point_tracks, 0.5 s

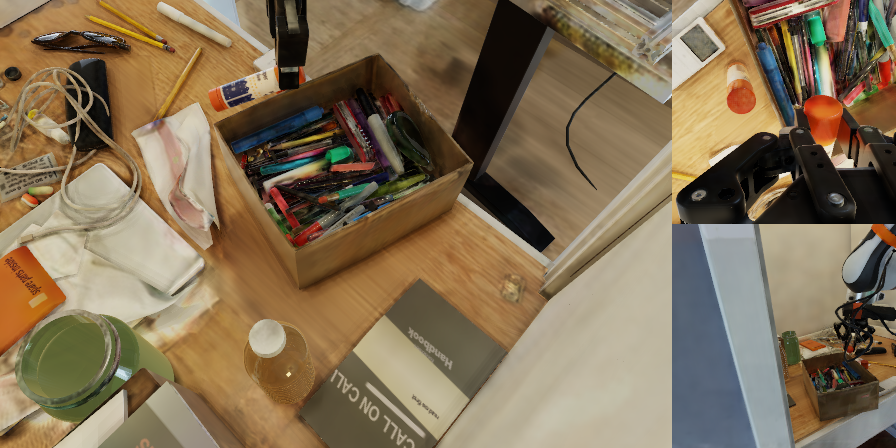R -52 -165 535, -5 62 78, 17 77 -61, 26. Camera 572, 0 -45 -89
0: (284.2, -47.4, 0.441)
1: (285.1, 57.6, 0.549)
2: (289.9, 82.8, 0.521)

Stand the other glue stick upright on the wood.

0: (199.2, -81.5, 0.445)
1: (257.6, 37.0, 0.533)
2: (253.4, 46.4, 0.519)
